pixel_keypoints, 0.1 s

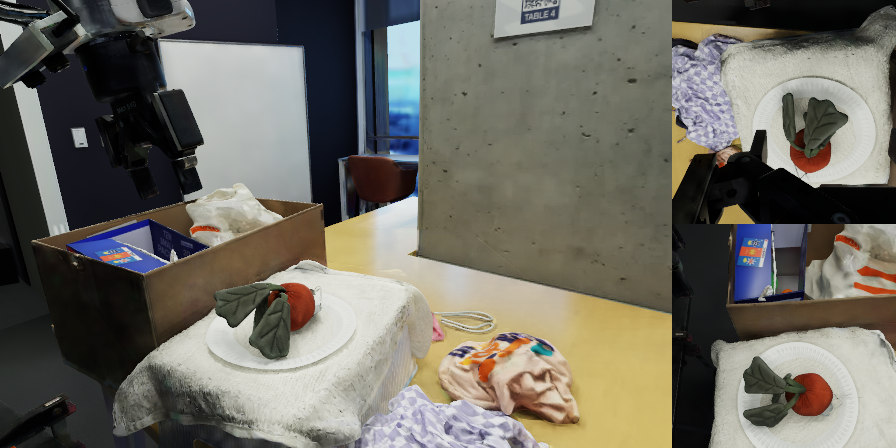R -192 -33 469, 24 93 27, -78 2 62, 89. Camera 481, -4 -96 -27

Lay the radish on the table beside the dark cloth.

R361365659419492653369501632
